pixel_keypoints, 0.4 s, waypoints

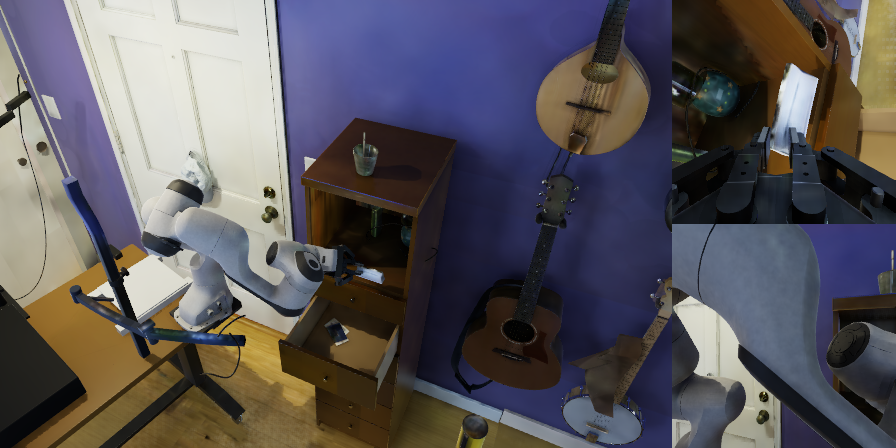R 68 142 1615, 76 19 63, -9 98 -18, 17. Camera 858, -1 -77 -64

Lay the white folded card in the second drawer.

R489603520516621512513632512
